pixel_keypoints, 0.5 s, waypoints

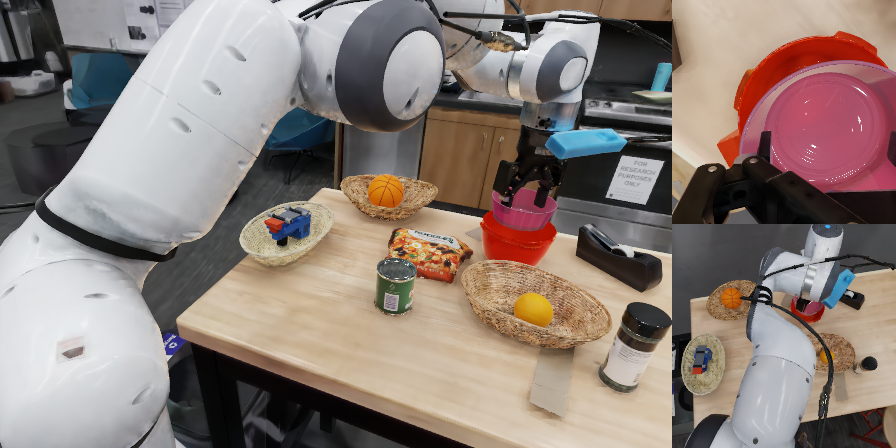R 363 -29 813, -3 88 48, -93 15 -34, 83. Camera 482, 2 -87 -49

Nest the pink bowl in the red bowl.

R701392501706473502664485500
